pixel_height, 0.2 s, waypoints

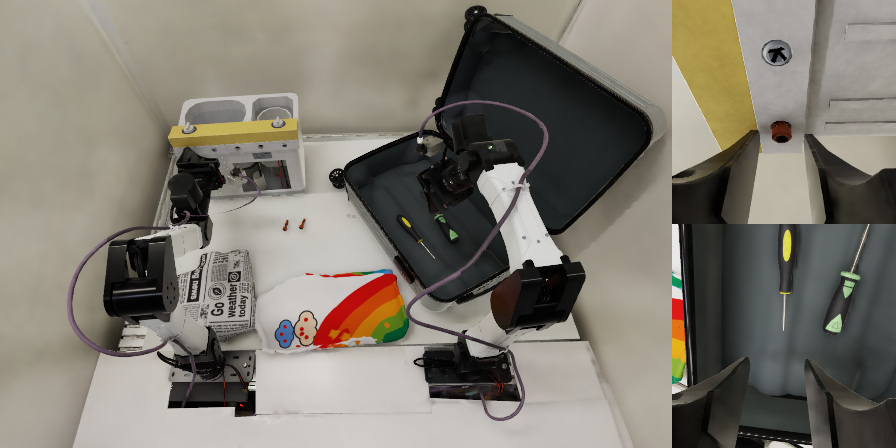R 226 721 500, -27 89 36, 81 1 59, 42. L -397 716 659, -8 2 100, 2 100 -2, 31. Camera 949, -2 85 53, 100 2 0

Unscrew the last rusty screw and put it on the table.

R438204228500500500500 L191156233500500499501
